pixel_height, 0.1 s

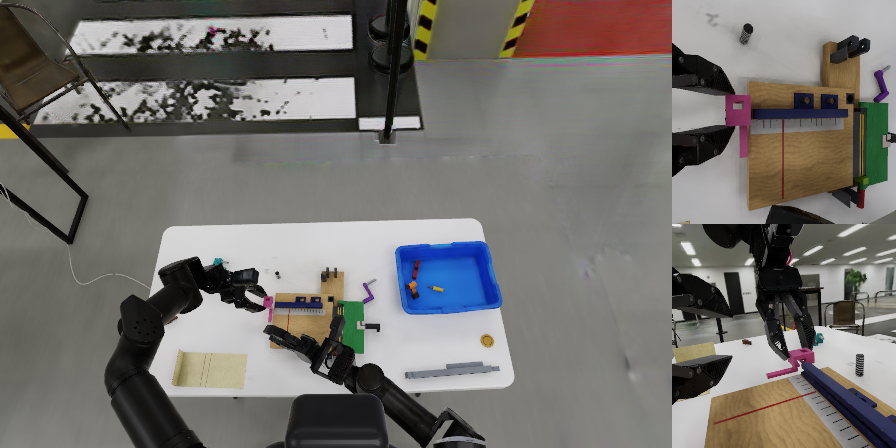R -225 1222 315, -87 26 42, 20 96 -18, 44. L -271 1280 432, 50 87 -2, -3 0 -100, 35. Camera 1339, -2 87 49, 100 2 0

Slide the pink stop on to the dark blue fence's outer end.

R271333117500500500501 L263302059500500500465
